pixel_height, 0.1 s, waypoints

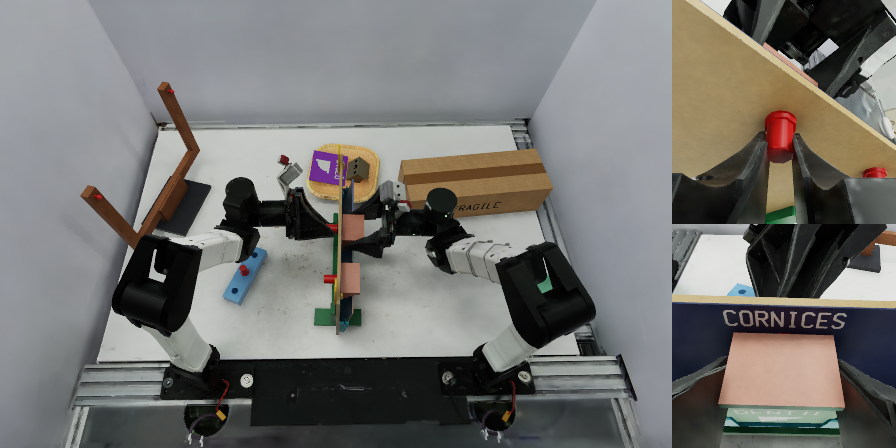R 18 773 441, -100 0 3, 3 -1 100, 64. L -32 770 443, 100 2 0, 1 -66 -75, 17. Camera 959, -2 86 51, 100 2 0

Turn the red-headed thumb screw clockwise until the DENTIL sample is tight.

R351230185499499500459 L329228187568500501483
